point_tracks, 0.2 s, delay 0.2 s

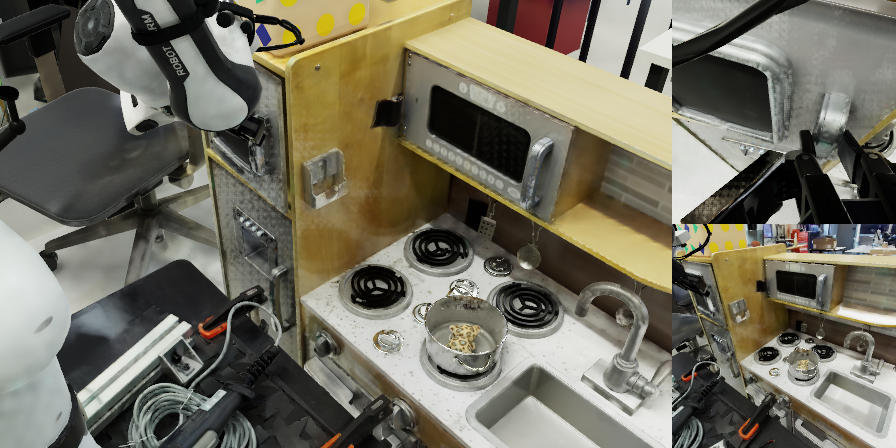R -127 -134 1046, 39 22 89, 82 37 -45, 22. Camera 958, 0 -77 -63
0: (206.9, 105.0, 0.939)
1: (241.0, 130.4, 1.056)
2: (262.1, 138.9, 1.037)

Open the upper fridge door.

0: (167.7, 107.7, 0.932)
1: (214.4, 137.1, 1.042)
2: (228.0, 145.4, 1.025)
